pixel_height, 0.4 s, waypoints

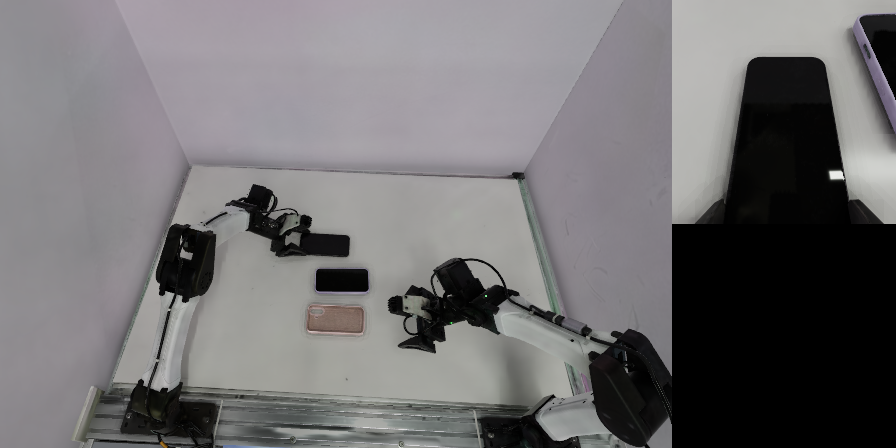R 151 884 320, -71 71 0, -4 -3 -100, 94. L -98 975 604, 81 59 -3, -5 2 -100, 71. Camera 992, 0 83 56, 100 0 0

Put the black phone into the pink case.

R403325109500500500501 L300236077503501498459
